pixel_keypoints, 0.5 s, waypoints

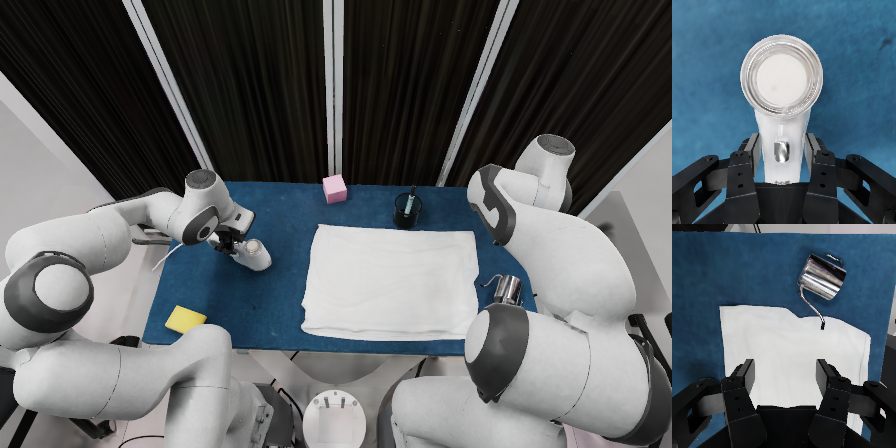R 424 18 1012, 1 52 85, -1 85 -52, 55. L -307 61 1176, 2 51 86, -33 82 -47, 39. Camera 1147, -1 -52 -85

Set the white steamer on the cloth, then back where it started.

R676471500656494498662527501 L416497459423533469426524454
